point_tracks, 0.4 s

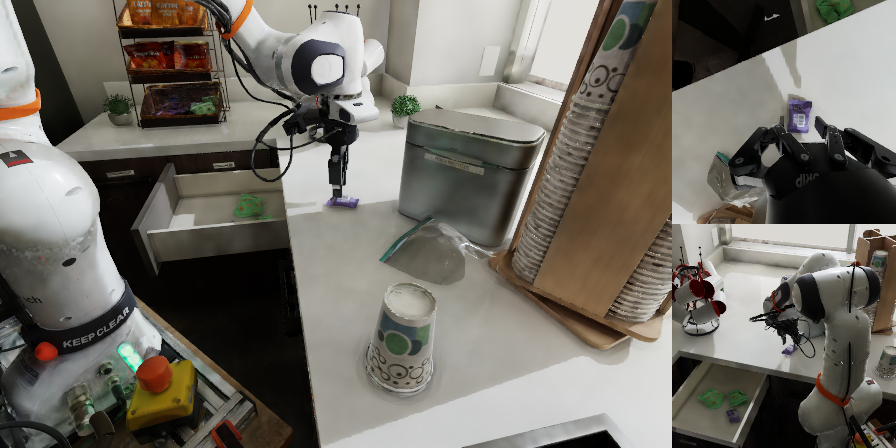R 8 -85 777, 0 84 55, 16 -54 82, 58. Camera 407, 0 -83 -55
0: (339.7, 137.9, 0.711)
1: (336.9, 195.7, 0.745)
2: (342.0, 180.6, 0.809)

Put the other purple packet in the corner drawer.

0: (342.2, 149.4, 0.729)
1: (339.6, 205.3, 0.762)
2: (344.9, 189.7, 0.827)
